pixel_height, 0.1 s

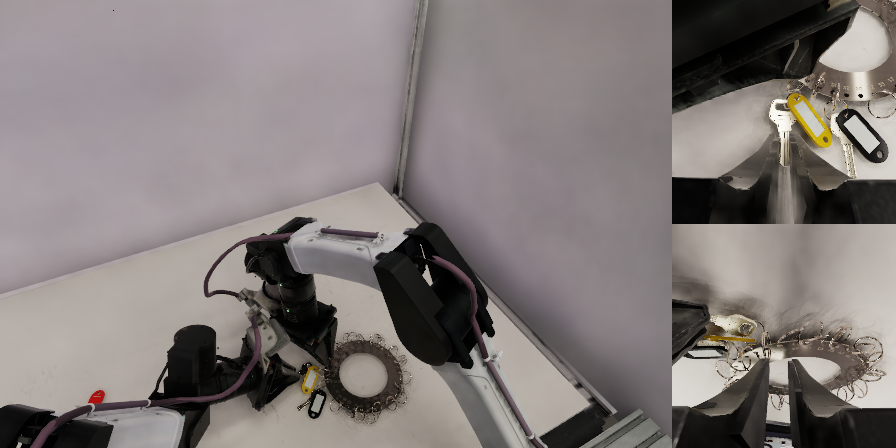R -21 678 419, 6 100 -5, 52 1 85, 16. L -74 688 390, 80 33 50, 53 -2 -85, 6. Camera 714, 0 66 75, 100 0 0

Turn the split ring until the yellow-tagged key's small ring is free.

R321355041494498489499 L293372026500500500494
